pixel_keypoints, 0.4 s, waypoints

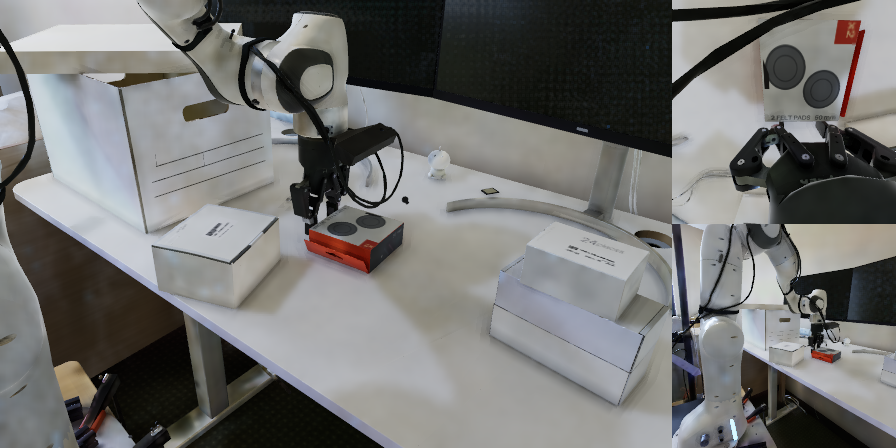R -24 -1 938, 0 89 46, -56 38 -73, 59. Camera 472, 0 -88 -48

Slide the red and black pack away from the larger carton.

R496409488509493490484519489
